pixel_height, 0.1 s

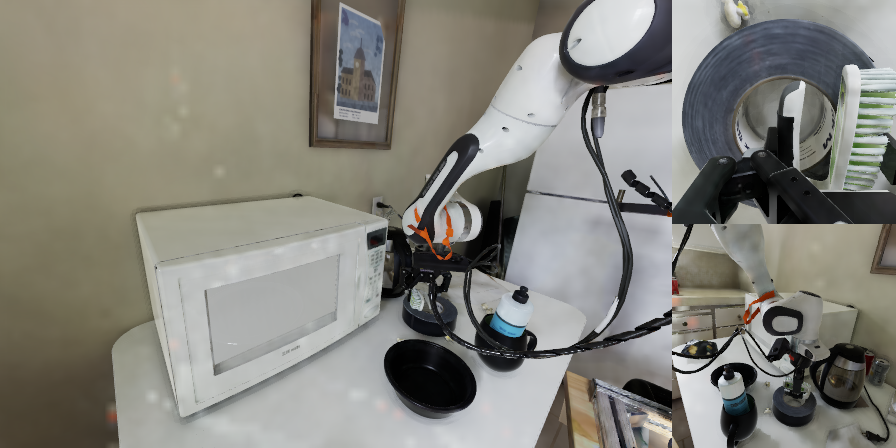R 270 433 695, 0 100 0, -99 -1 11, 69. Camera 495, 1 29 96, 100 -4 0

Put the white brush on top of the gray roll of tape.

R420300060500502499460
